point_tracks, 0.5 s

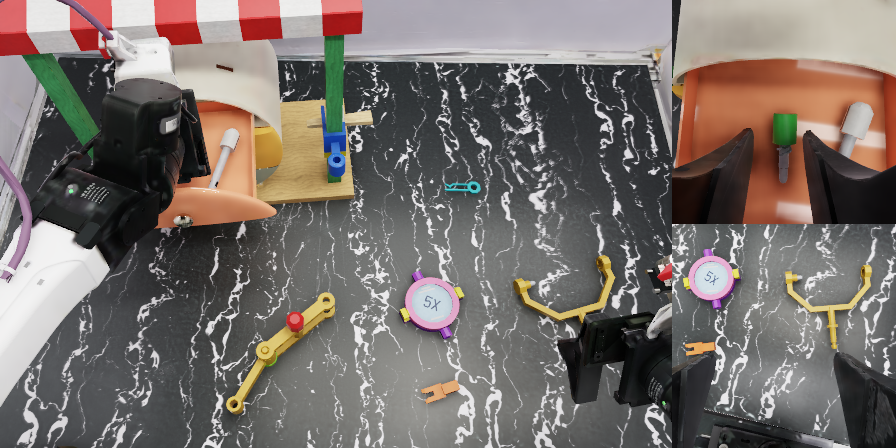R 292 119 631, -15 -47 87, 98 -16 8, 89. L -199 -101 731, -11 -53 84, 99 -12 5, 37. Camera 853, 0 -44 -90
0: (684.4, 421.8, 0.527)
1: (561.3, 345.0, 0.626)
2: (658.1, 327.1, 0.635)
10: (161.1, 188.9, 0.630)
11: (198.0, 140.0, 0.732)
12: (151.7, 145.2, 0.729)

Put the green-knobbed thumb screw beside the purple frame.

0: (684.2, 421.6, 0.527)
1: (561.1, 344.9, 0.626)
2: (658.0, 327.0, 0.636)
10: (163.0, 189.4, 0.633)
11: (202.4, 141.6, 0.736)
12: (156.3, 145.2, 0.734)
